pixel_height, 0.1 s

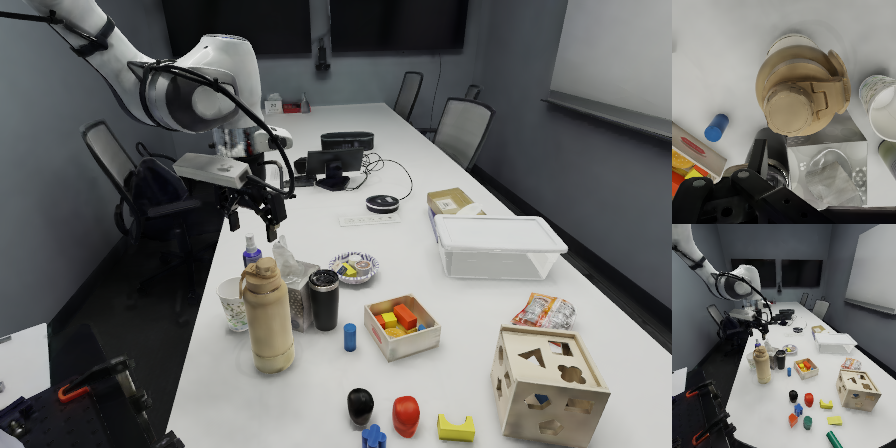R -169 354 646, -1 100 0, -87 -1 49, 88. Camera 664, -1 46 89, 100 3 0

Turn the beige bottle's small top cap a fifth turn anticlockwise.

R259234309500498499500
